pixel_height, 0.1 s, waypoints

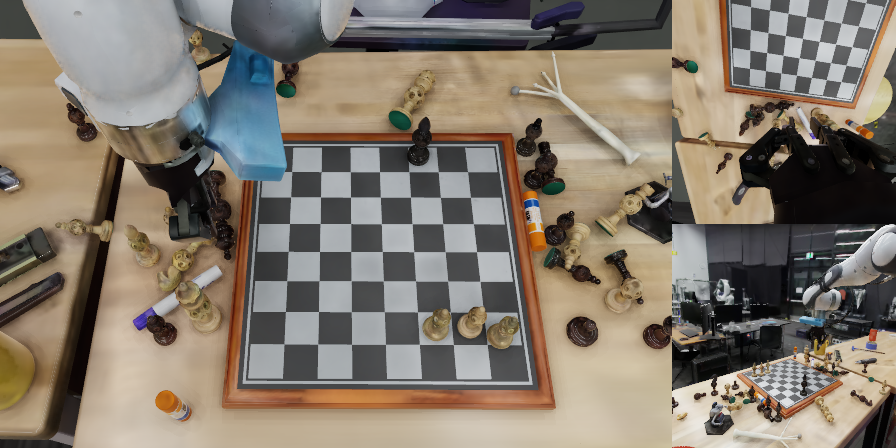R -144 558 293, 3 100 0, 11 -1 -99, 31. Camera 693, -1 89 45, 100 1 0

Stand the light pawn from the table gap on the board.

R160211135501498499501
